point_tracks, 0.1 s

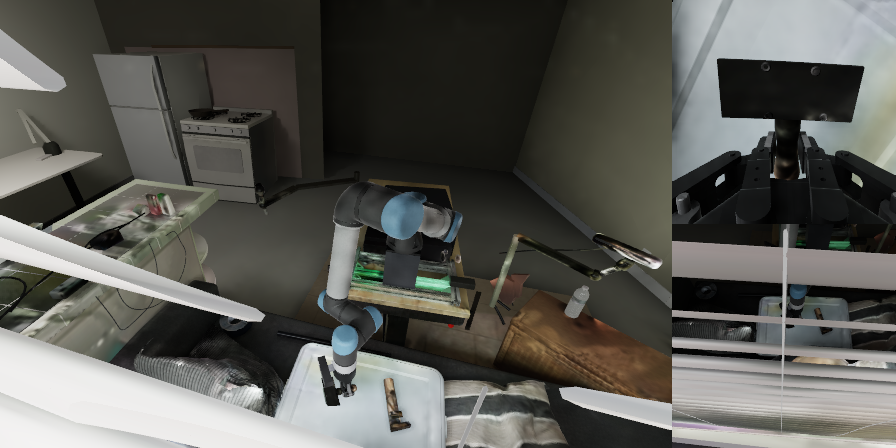R 29 567 1102, 1 82 58, -29 -55 78, 20. Camera 990, 0 -85 -53
0: (344.5, 369.4, 1.033)
1: (346.2, 394.4, 1.086)
2: (342.5, 383.2, 1.118)

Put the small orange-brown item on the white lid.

0: (360.3, 390.1, 1.008)
1: (360.5, 411.4, 1.069)
2: (357.9, 405.7, 1.085)
